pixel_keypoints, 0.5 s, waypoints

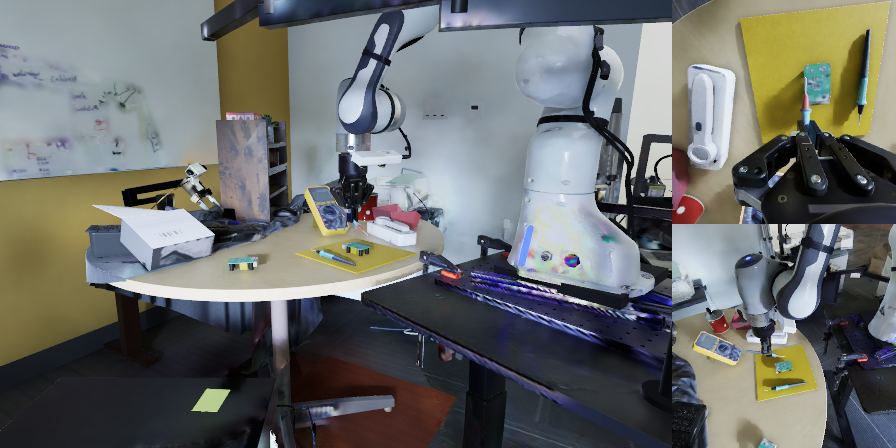R 43 -18 1107, 0 97 24, -80 14 -59, 11. Camera 304, -1 -98 -21

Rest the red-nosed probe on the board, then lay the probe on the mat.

R513424487513490495506491501
